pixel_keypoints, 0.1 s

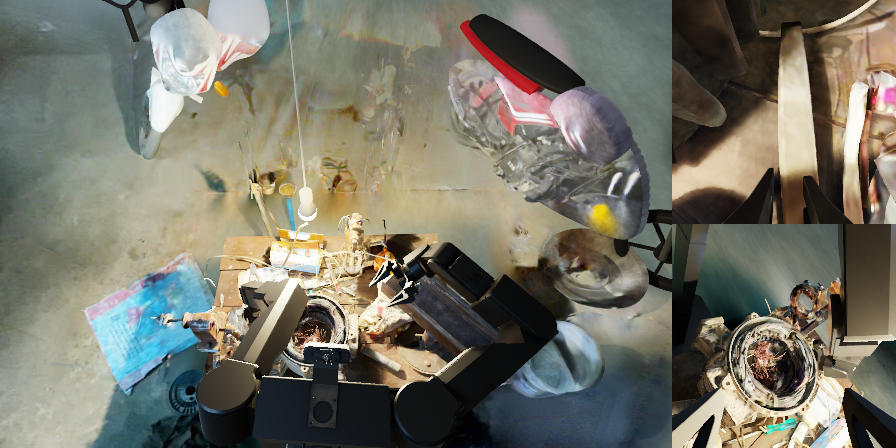R 128 198 1091, -78 61 17, -63 -76 -15, 74. L -269 396 1445, 24 93 30, -93 30 -20, 16. Camera 1446, 1 -54 -84

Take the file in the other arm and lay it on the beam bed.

R575567500551618508533591502 L418614494425658495431654494
